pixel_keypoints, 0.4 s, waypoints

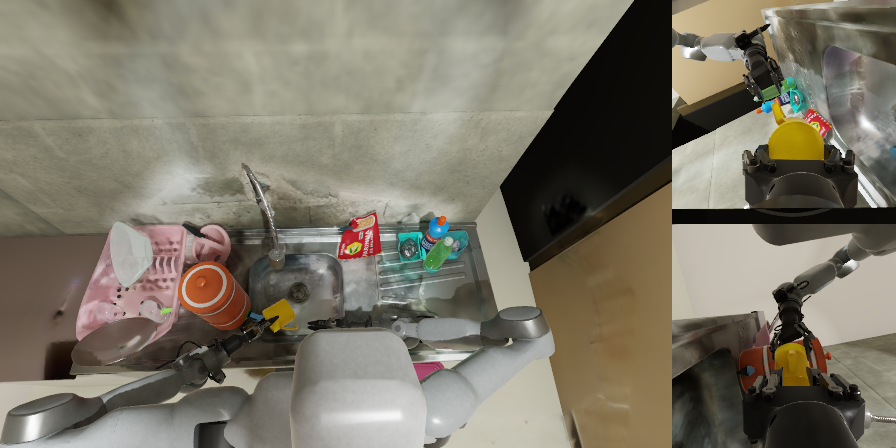R -79 324 1060, -100 -8 -1, 5 -60 -79, 37. L -198 299 1072, 80 -45 40, -34 20 92, 77. Camera 1378, 1 -47 -88

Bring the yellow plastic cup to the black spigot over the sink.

R496653500458655495457647501 L405671500437637495442639505
